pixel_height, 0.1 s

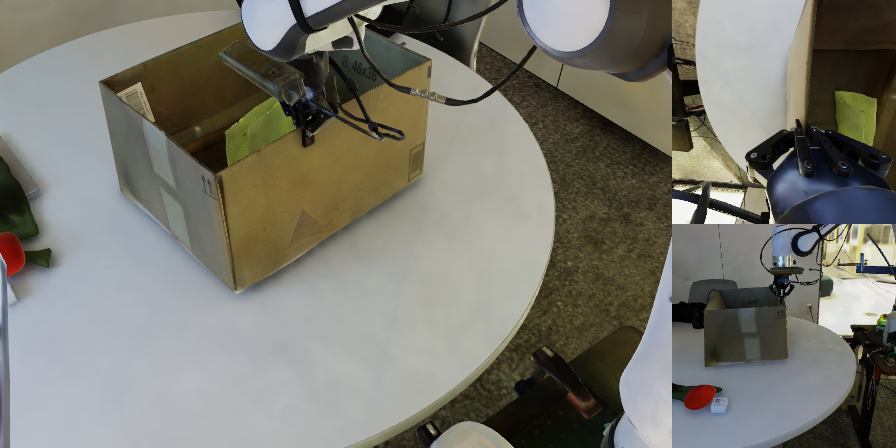R -49 628 829, 1 100 1, -67 0 74, 7. Camera 881, 0 70 71, 100 0 0

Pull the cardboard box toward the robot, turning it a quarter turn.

R330135264499483501493
